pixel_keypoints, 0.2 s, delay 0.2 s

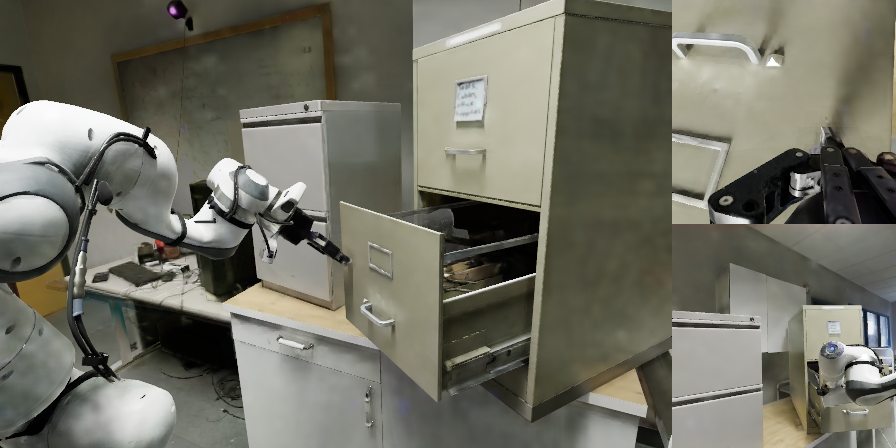R 21 85 857, 79 57 22, -25 -2 97, 0. Camera 589, -5 -97 -24

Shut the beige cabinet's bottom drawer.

R496505534539543534536543534
